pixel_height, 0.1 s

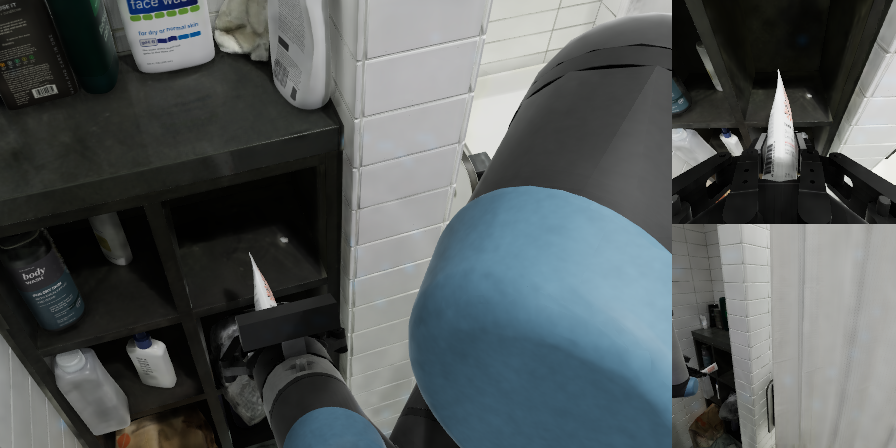R -71 686 408, -26 58 78, 95 3 30, 25. Camera 824, 0 78 63, 100 0 0

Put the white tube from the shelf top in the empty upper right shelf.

R281344063501499501475
